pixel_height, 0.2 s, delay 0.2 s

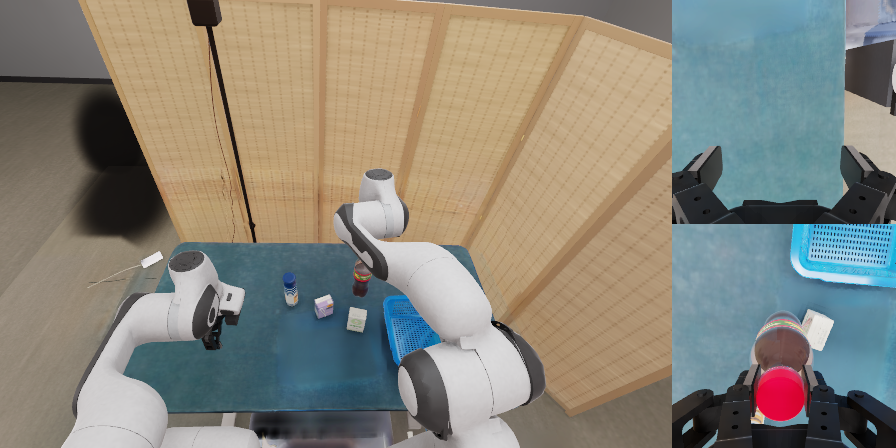R 125 797 626, 0 100 -1, 14 -1 -99, 30. L -293 857 391, 0 100 0, -4 0 -100, 85. Camera 1155, 3 72 69, 100 -3 0

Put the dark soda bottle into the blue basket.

R383267366501502500470 L223330298
